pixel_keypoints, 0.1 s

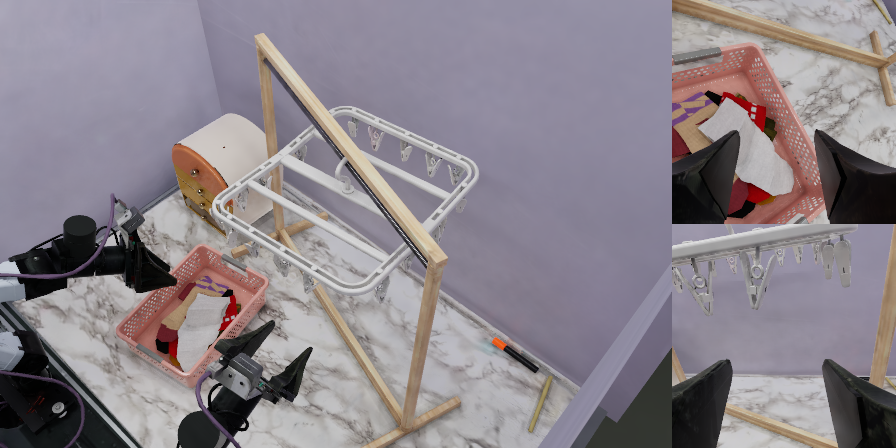R -77 180 1078, 56 -80 21, 81 49 -32, 70. L -344 97 1414, 90 -6 44, 43 36 -83, 59. Camera 1371, 0 -65 -76

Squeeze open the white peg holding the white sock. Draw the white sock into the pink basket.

done
